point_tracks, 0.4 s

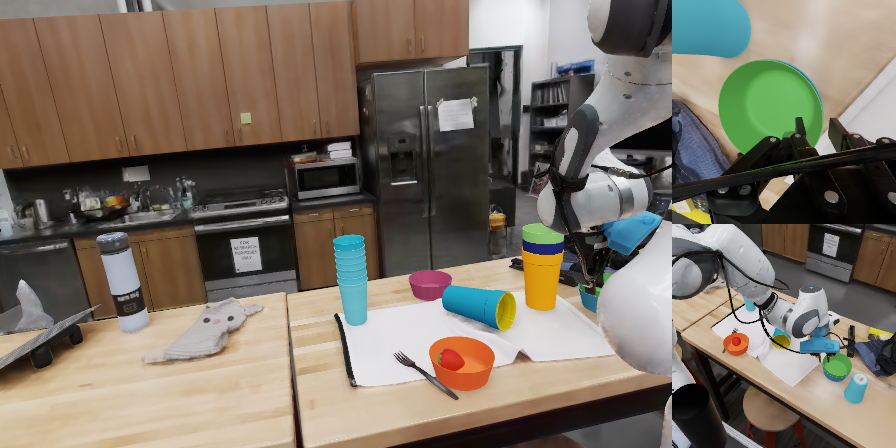R 597 143 889, 31 88 37, -80 45 -40, 31. Camera 494, -10 -96 -25
0: (590.9, 241.3, 0.844)
1: (600.1, 280.3, 0.899)
2: (588.4, 291.8, 0.879)

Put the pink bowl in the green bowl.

0: (591.6, 220.7, 0.826)
1: (601.7, 261.8, 0.880)
2: (589.5, 273.1, 0.859)
